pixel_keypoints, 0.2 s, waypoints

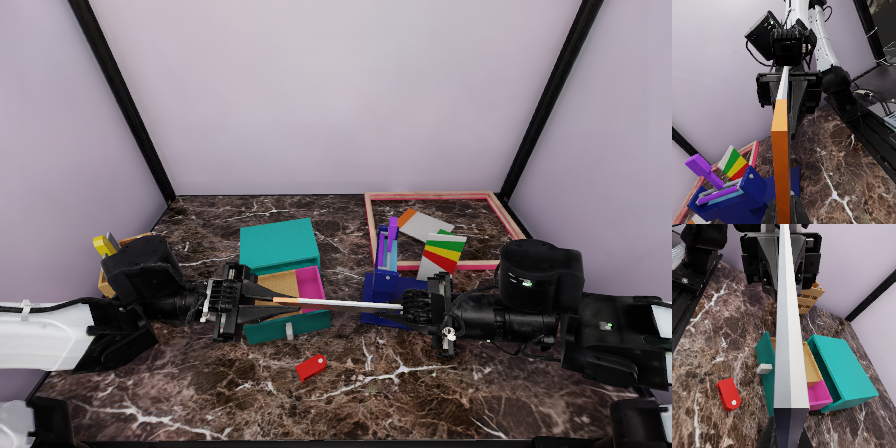R 69 123 410, -93 5 37, 8 -94 33, 5. L -61 111 400, 100 2 -5, -4 94 -34, 5. Camera 581, -1 -76 -65

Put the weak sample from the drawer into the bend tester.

R642636497548641497548618493 L372614499453655483458584516
